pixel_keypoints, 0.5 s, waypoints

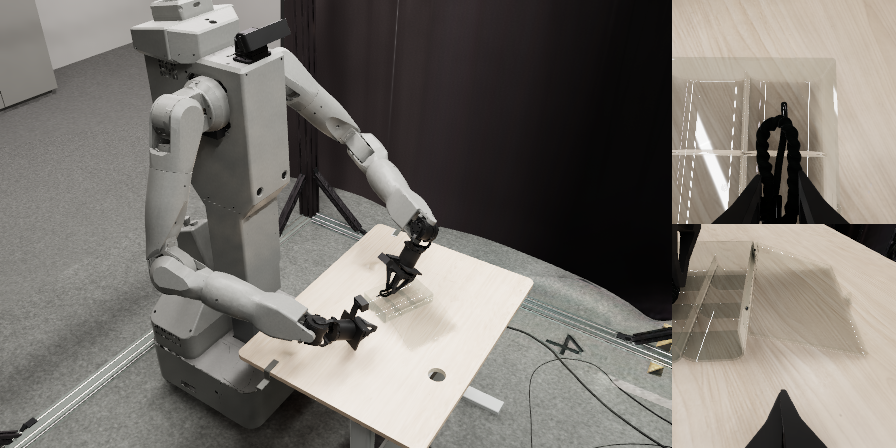R 107 301 1815, 79 7 61, 50 49 -71, 0. L 172 200 1965, -45 86 24, -53 -47 70, 22. Camera 1323, 0 -83 -56

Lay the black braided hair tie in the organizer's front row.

R504658500 L572549502549591504559605500
